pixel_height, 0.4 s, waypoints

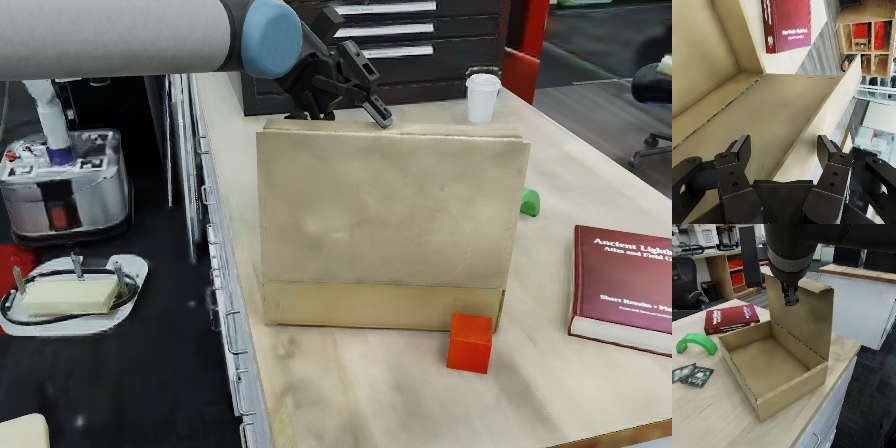R 35 303 691, 67 59 -45, 54 -80 -26, 60. Camera 574, 0 53 85, 100 0 0

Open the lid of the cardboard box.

R364131278500500500501
